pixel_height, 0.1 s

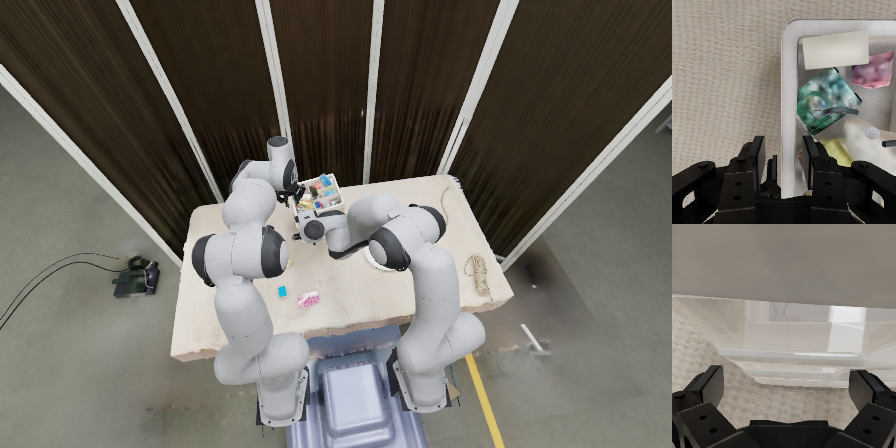R -152 1170 742, -17 85 49, 95 1 32, 85. L -209 1022 804, 0 100 0, 94 0 33, 27. Camera 1248, -2 83 56, 100 2 0

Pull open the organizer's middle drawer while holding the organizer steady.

R308234078500500500460 L292203226500500500473
